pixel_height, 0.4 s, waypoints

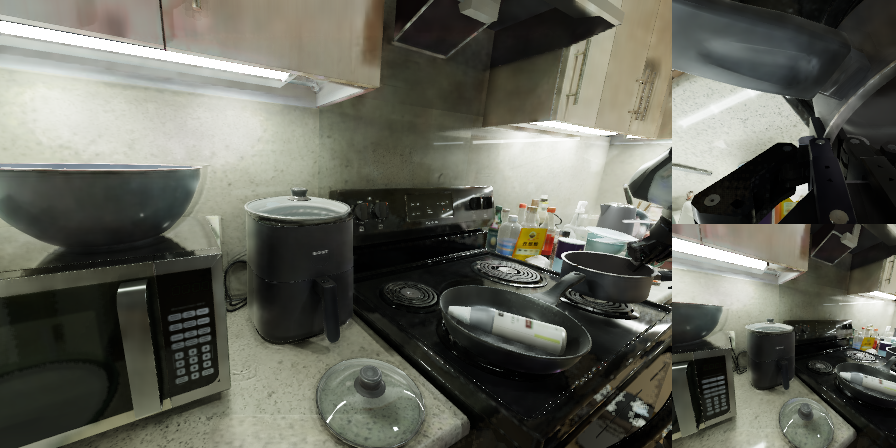R 849 268 732, 1 89 45, -100 0 3, 7. Camera 423, 1 22 97, 100 -3 0

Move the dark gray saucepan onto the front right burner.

R632276127500500500497
